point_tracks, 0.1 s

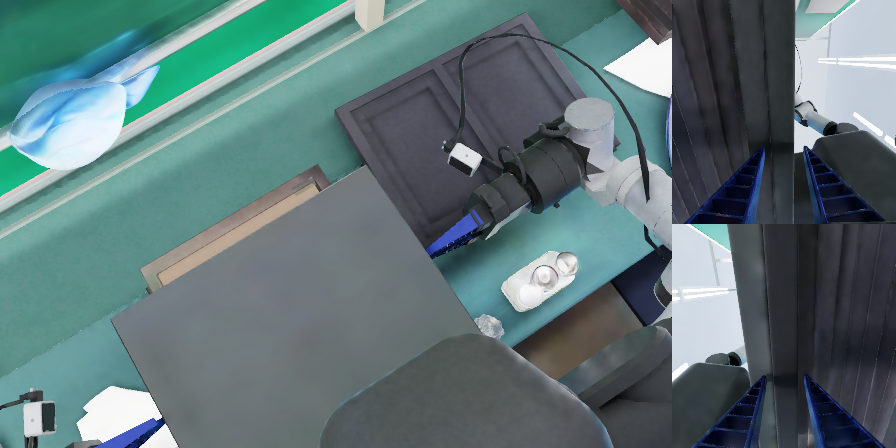R 132 38 935, -87 48 -12, 1 27 96, 39. L -233 254 854, 81 -57 15, -1 -27 -96, 40. Camera 1124, 0 -28 -96
0: (502.2, 210.2, 0.950)
1: (432.9, 246.5, 0.907)
2: (427.7, 256.2, 0.964)
10: (71.4, 482.9, 0.835)
11: (146.4, 424.0, 0.825)
12: (159.2, 423.2, 0.882)

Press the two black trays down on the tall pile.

0: (498.8, 213.2, 0.949)
1: (429.4, 249.8, 0.906)
2: (424.5, 259.4, 0.962)
10: (71.4, 483.0, 0.835)
11: (146.6, 424.1, 0.825)
12: (159.1, 423.3, 0.882)
